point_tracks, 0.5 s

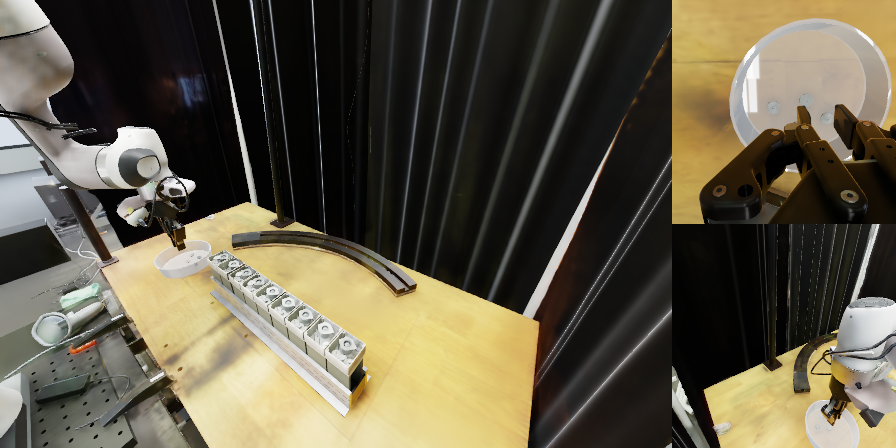R -502 64 774, -1 87 49, -79 -31 54, 28. Camera 501, -2 -87 -48
0: (166.0, 210.2, 0.716)
1: (181.8, 246.8, 0.761)
2: (175.3, 241.5, 0.787)

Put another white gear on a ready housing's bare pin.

0: (168.7, 215.2, 0.727)
1: (185.1, 250.8, 0.772)
2: (178.9, 245.8, 0.798)
